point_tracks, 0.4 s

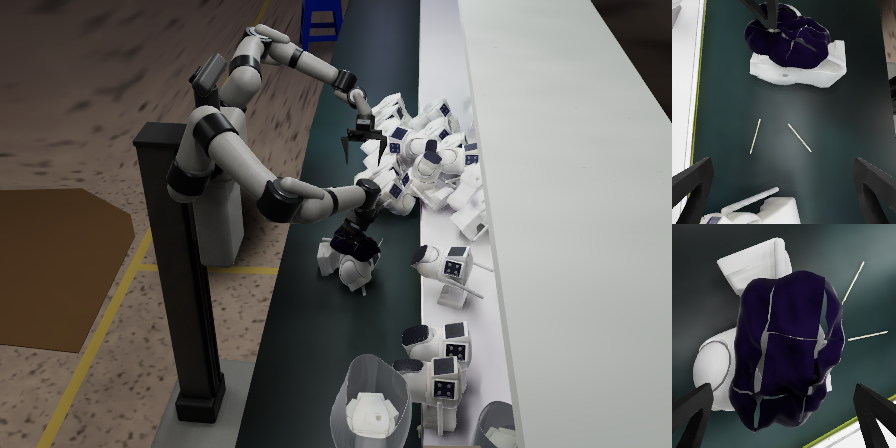R 59 16 1927, -19 57 80, 48 -65 59, 89. L 80 -186 2046, -6 100 -5, -99 -6 8, 89. Camera 1278, 0 -83 -56
0: (367.0, 204.2, 1.832)
1: (347.9, 243.0, 1.895)
2: (366.0, 217.3, 1.959)
10: (365.5, 120.9, 2.052)
11: (344.6, 160.1, 2.051)
12: (381.4, 162.0, 2.042)

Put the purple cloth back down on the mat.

0: (365.2, 206.3, 1.847)
1: (346.1, 244.8, 1.910)
2: (364.3, 219.1, 1.974)
